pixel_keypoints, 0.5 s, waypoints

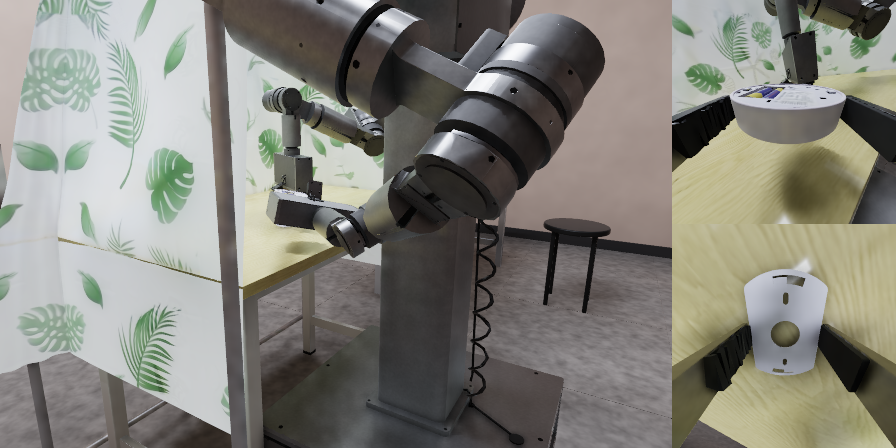R -110 -12 1151, 0 97 24, -43 -21 88, 58. L -75 -46 919, -32 -22 92, 93 14 35, 93. Camera 278, 0 -97 -24

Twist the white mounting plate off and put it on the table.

R457426501464501495452489506 L480484500486472497440461503
